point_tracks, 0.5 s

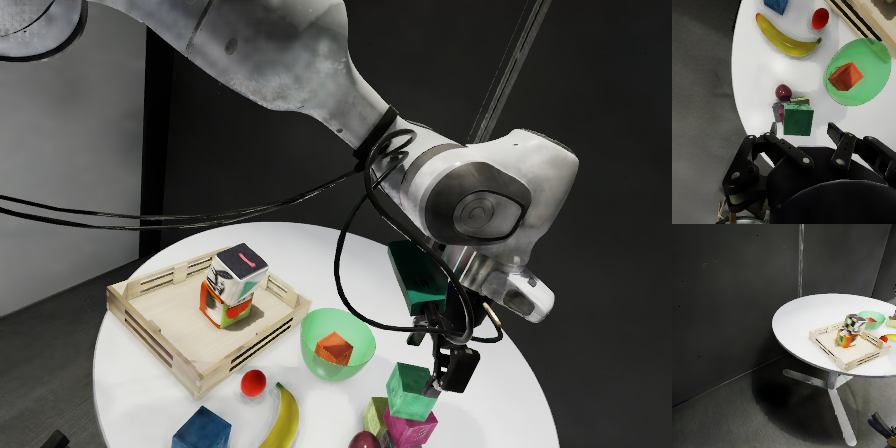R 123 213 486, -29 87 39, -4 -42 91, 88. Camera 526, 27 -88 -40
0: (454.9, 305.6, 0.439)
1: (430.8, 402.2, 0.437)
2: (410.7, 341.5, 0.535)

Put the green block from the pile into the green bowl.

0: (442.3, 326.5, 0.452)
1: (419.6, 420.4, 0.451)
2: (403.2, 358.0, 0.549)
